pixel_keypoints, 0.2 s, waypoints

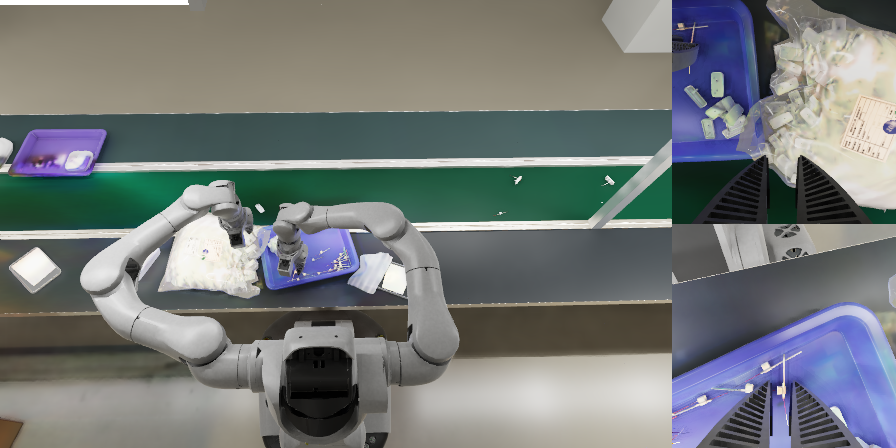R -148 169 1433, -2 53 85, -98 -17 9, 18. L -319 27 1357, -7 27 96, -98 18 -12, 29. Camera 1326, 1 -53 -85

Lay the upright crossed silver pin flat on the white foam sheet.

R457548501466572501453568502 L402497500402514501414510500
